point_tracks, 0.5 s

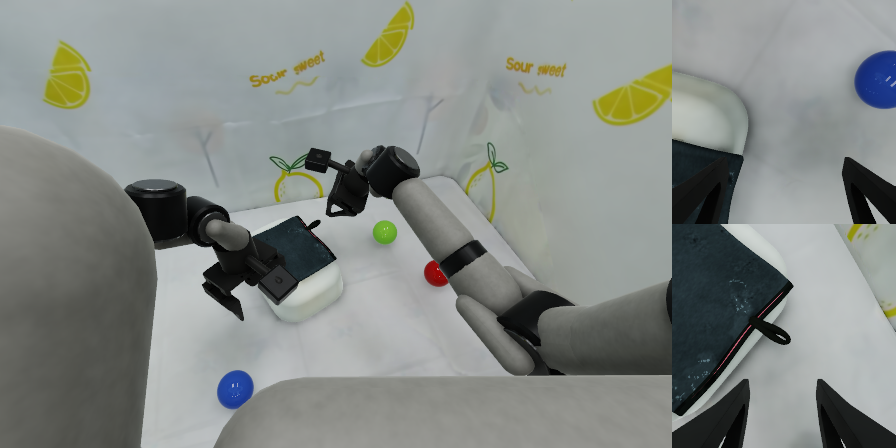R -5 -40 720, -49 42 77, 26 -77 59, 42. L -136 130 568, 13 79 59, -63 53 -57, 71. Base. Camera 627, 0 -69 -72
0: (364.2, 176.2, 0.628)
1: (329.7, 216.2, 0.702)
2: (337.2, 195.1, 0.738)
10: (234.7, 246.9, 0.496)
11: (234.8, 318.2, 0.542)
12: (275.8, 282.9, 0.594)
base: (0.000, 0.000, 0.000)

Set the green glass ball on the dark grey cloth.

0: (428.6, 191.0, 0.619)
1: (378.2, 225.6, 0.694)
2: (403.5, 199.6, 0.748)
10: (234.7, 246.9, 0.496)
11: (234.8, 318.3, 0.541)
12: (275.9, 282.9, 0.594)
base: (0.000, 0.000, 0.002)
